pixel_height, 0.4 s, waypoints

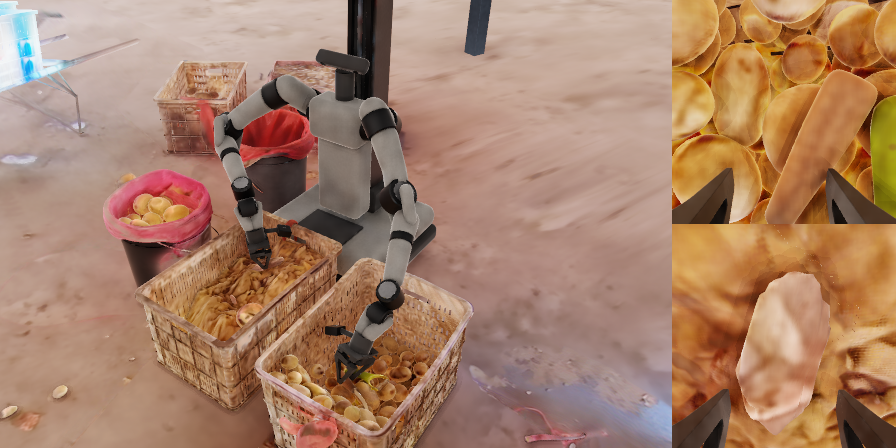R -231 1160 1488, 16 99 1, 24 -3 -97, 56. L 27 1204 1050, -35 89 -29, 62 46 64, 48. Base. Camera 1364, 0 56 83, 100 0 0

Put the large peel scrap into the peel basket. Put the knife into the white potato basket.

R263248259500501501501 L351364194500500500502 B500500500
